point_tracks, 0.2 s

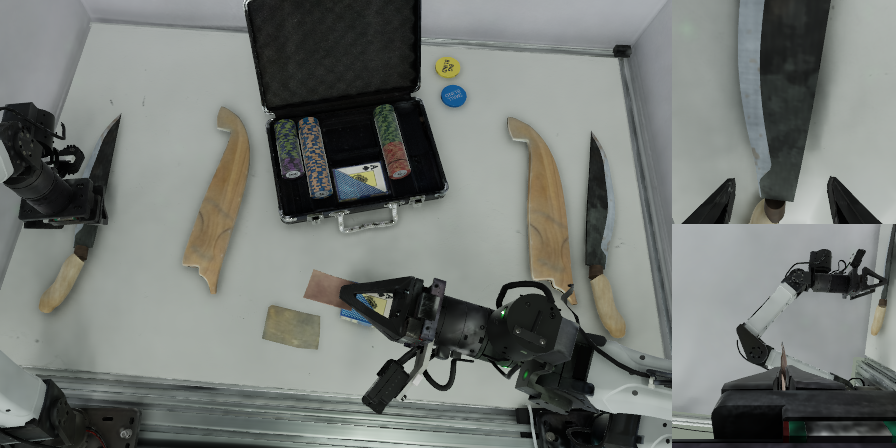R 19 79 575, -96 -28 4, -5 31 95, 4. L -434 -6 878, 0 38 92, 100 -7 3, 71. Camera 851, 0 -38 -92
0: (457.7, 325.8, 0.570)
1: (354.2, 292.7, 0.564)
2: (352.4, 296.7, 0.586)
10: (43.7, 189.0, 0.767)
11: (107.5, 218.5, 0.880)
12: (53.3, 222.4, 0.877)

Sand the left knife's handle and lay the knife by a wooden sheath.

0: (457.7, 325.8, 0.570)
1: (354.0, 293.0, 0.565)
2: (352.5, 296.3, 0.584)
10: (49.0, 194.6, 0.789)
11: (111.1, 222.0, 0.902)
12: (57.4, 226.3, 0.898)
